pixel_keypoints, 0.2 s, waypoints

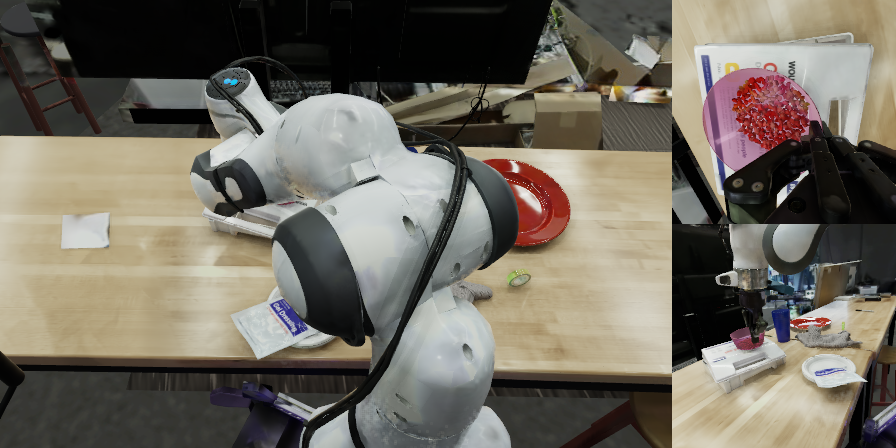R -133 -58 1069, 7 43 90, -34 86 -38, 4. Camera 908, 0 -63 -78

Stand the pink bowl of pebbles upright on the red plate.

R421396477436440478432451480
